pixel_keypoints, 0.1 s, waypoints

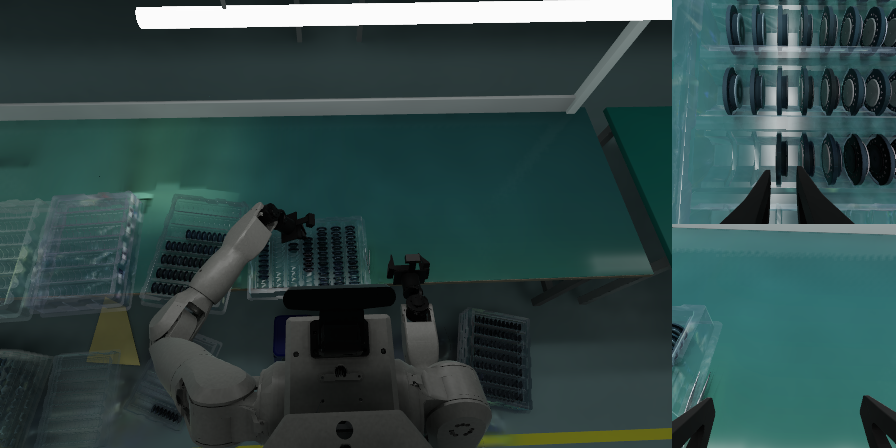R 235 114 1320, -4 -67 74, 100 -4 1, 89. L -118 43 1419, 52 35 78, 6 89 -44, 16. Camera 1361, 2 -44 -90

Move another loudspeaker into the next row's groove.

R575592501 L449502507469527505468510508
